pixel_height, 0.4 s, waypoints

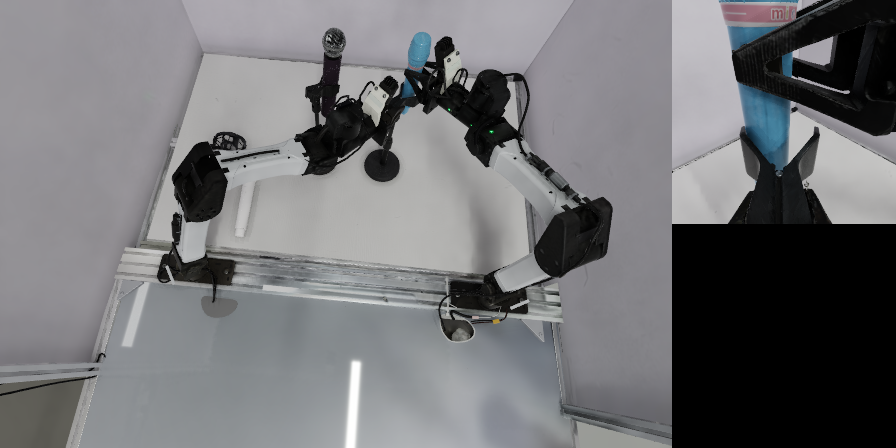R 184 622 605, -67 4 74, -74 3 -68, 34. L 150 691 562, 74 11 66, 67 0 -74, 28. Camera 986, 1 94 35, 100 -1 0

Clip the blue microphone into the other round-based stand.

R414074363500501501466 L395106295500500500472
